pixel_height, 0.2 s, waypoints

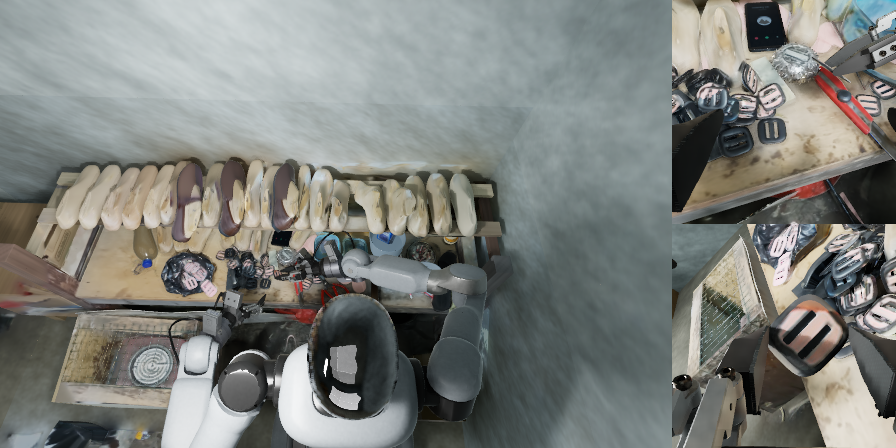R -204 1223 478, -92 39 2, 27 60 75, 50. L -281 1165 398, 30 53 79, 94 -5 -32, 97. Camera 1340, 0 87 49, 100 0 0

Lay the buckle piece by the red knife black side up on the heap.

R278273138483508517477 L252289180505502486487
